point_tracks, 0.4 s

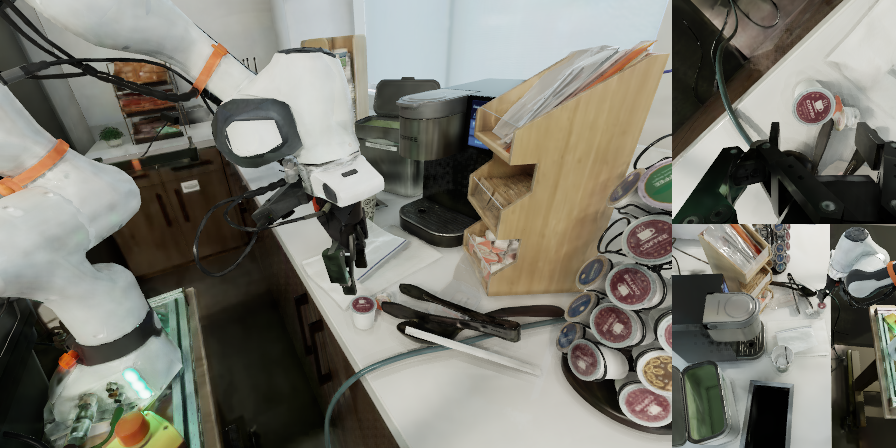R 34 89 549, 21 86 46, 32 -51 80, 66. Camera 762, -10 -87 -49
0: (341.4, 214.7, 0.494)
1: (348.7, 295.0, 0.515)
2: (362.6, 262.0, 0.584)

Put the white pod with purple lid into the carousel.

0: (341.7, 212.1, 0.503)
1: (349.4, 291.8, 0.521)
2: (364.0, 260.3, 0.590)
